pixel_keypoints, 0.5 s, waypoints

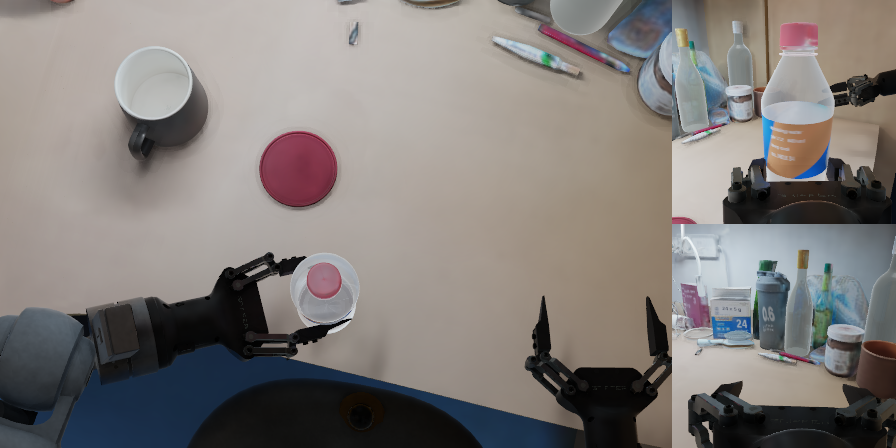R 264 73 953, 1 -90 44, 100 1 -1, 103. L -1 70 957, 94 -19 30, 25 95 -18, 59. Camera 1080, 0 -17 -98

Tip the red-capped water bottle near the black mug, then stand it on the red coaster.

L373620461498629464482535461
